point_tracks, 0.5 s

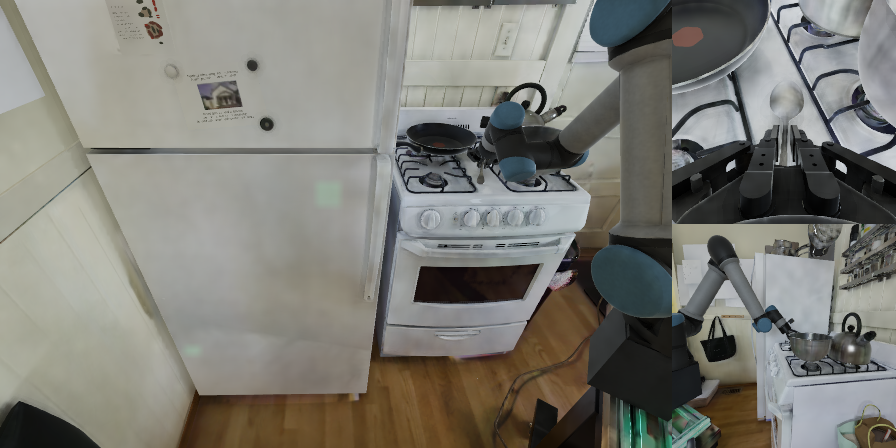R 495 -203 1115, 20 26 95, 95 18 -25, 11. Camera 553, 0 -80 -59
0: (492.1, 146.6, 1.001)
1: (478.4, 163.1, 1.119)
2: (488.4, 164.4, 1.111)

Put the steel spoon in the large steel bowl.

0: (494.1, 139.6, 0.989)
1: (481.8, 157.1, 1.105)
2: (488.3, 157.9, 1.100)
